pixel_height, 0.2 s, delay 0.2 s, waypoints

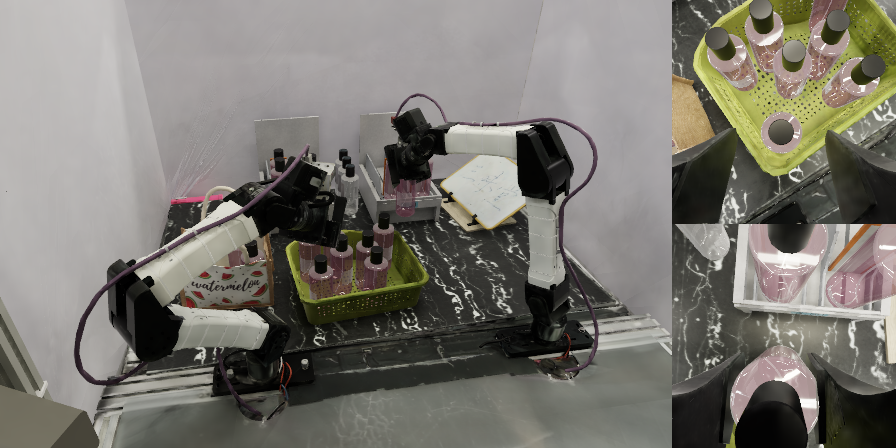R 184 588 1144, -14 63 77, 97 -7 23, 51. L -36 546 813, 29 54 79, 94 -1 -34, 71. Camera 776, 0 54 84, 100 0 0

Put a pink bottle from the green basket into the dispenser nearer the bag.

R403167218512502508458 L319242210496497503499
